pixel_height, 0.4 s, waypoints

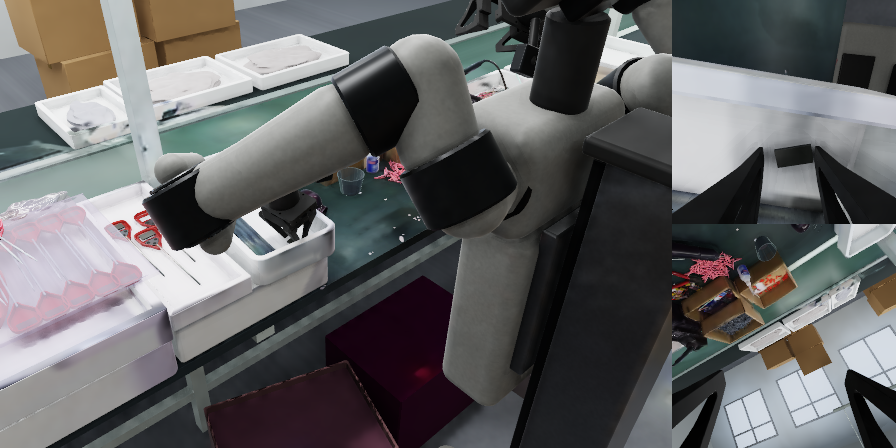R 242 292 960, -52 63 57, -85 -41 -32, 89. L -79 620 849, 14 98 15, 74 0 -67, 38. Camera 726, 0 57 82, 100 0 0

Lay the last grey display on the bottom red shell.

R482037434500500500499 L296238101500501499501
